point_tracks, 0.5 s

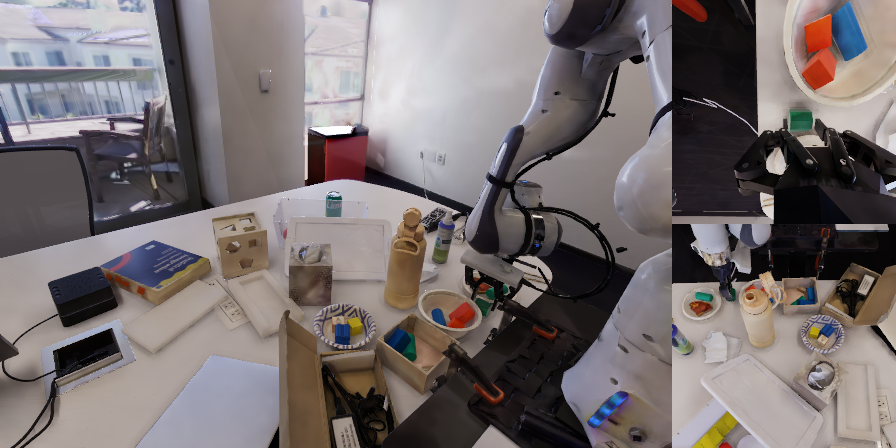R 395 208 933, -6 88 48, -73 -36 58, 51. Camera 641, 4 -88 -46
0: (496.2, 265.2, 0.876)
1: (497.1, 308.8, 0.913)
2: (471.1, 295.6, 0.954)

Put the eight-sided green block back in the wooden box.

0: (495.1, 268.6, 0.882)
1: (495.9, 311.7, 0.919)
2: (470.3, 298.6, 0.960)
